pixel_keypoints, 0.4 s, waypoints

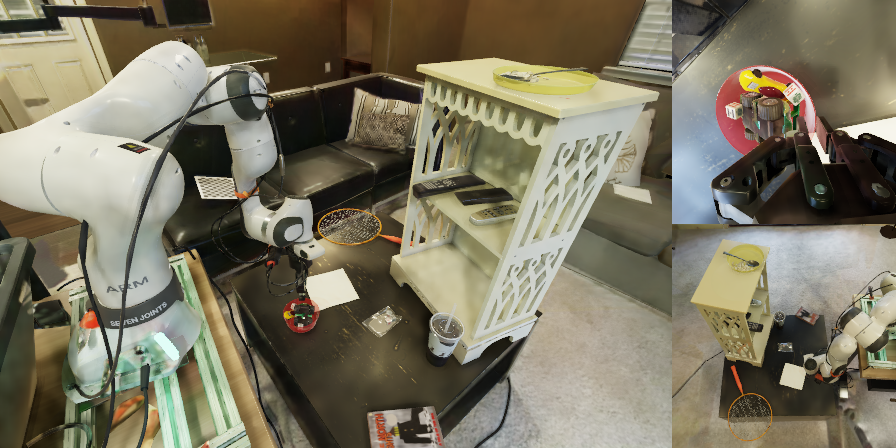R -114 240 1103, 1 93 36, -1 -36 93, 13. Camera 900, -1 -81 -58

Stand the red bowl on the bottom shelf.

R466566516467617512468606520
